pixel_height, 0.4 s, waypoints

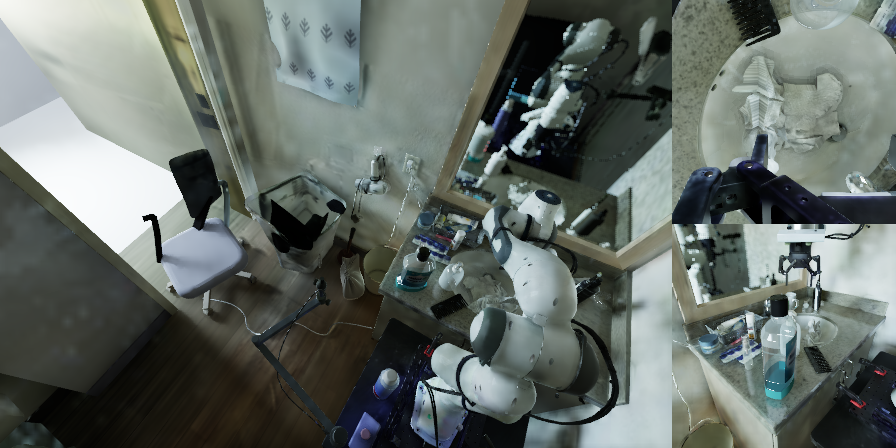R 598 1001 582, -1 100 0, -5 0 100, 87. Camera 1229, 0 80 59, 100 0 0

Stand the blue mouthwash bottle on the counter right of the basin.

R451242302500421500501
